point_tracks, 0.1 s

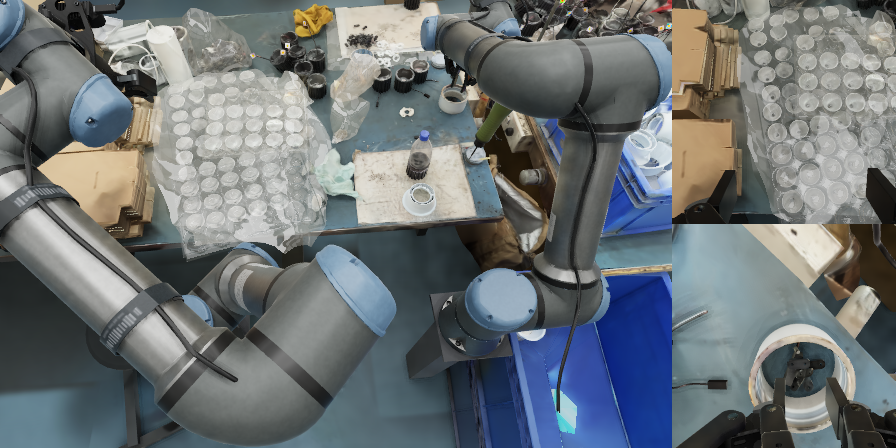R 377 -424 1211, 1 47 88, 77 56 -31, 30. L -383 -228 721, -3 -3 100, 100 -9 3, 88. Camera 961, -1 -46 -89
0: (470.0, 52.4, 1.105)
1: (451.9, 82.1, 1.218)
2: (465.8, 89.4, 1.203)
10: (87.4, 77.1, 0.601)
11: (156.3, 97.1, 0.723)
12: (96.7, 101.9, 0.719)

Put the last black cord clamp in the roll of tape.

0: (469.9, 51.8, 1.102)
1: (451.7, 81.5, 1.216)
2: (465.6, 88.8, 1.201)
